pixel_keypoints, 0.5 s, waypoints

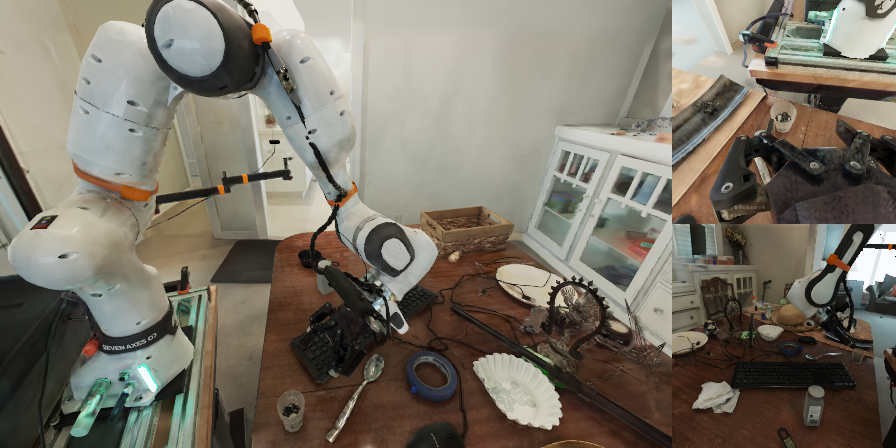R -53 280 551, -71 71 -6, -46 -39 80, 88. Camera 609, -1 -89 -45

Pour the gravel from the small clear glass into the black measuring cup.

R522672497490773480467704481
